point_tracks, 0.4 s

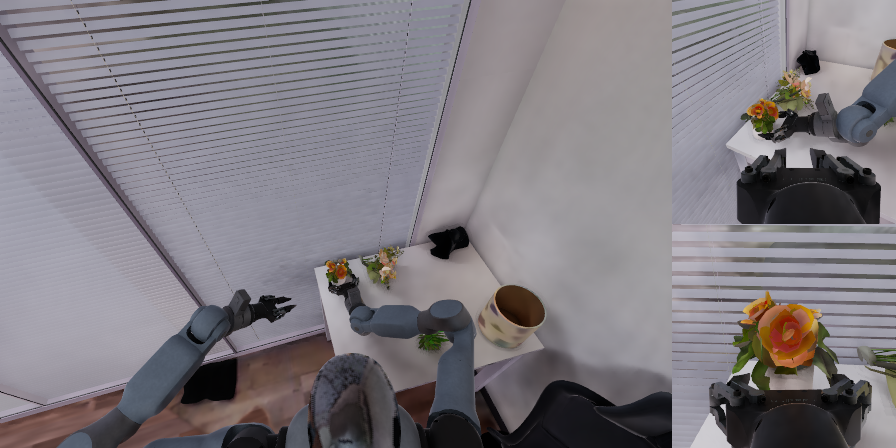R 16 237 1397, -29 -42 86, 95 -26 19, 98. L -154 273 1054, 64 1 77, 63 57 -53, 31. Camera 1240, -3 -67 -74
0: (347.8, 291.5, 1.294)
1: (327.2, 279.4, 1.386)
2: (351.4, 271.8, 1.408)
10: (263.0, 310.0, 0.962)
11: (295.6, 308.1, 1.041)
12: (287.5, 297.8, 1.068)

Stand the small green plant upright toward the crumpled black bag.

0: (361.6, 300.8, 1.211)
1: (339.0, 290.1, 1.303)
2: (359.2, 279.3, 1.324)
10: (263.0, 310.0, 0.962)
11: (295.6, 308.1, 1.040)
12: (287.5, 297.7, 1.067)
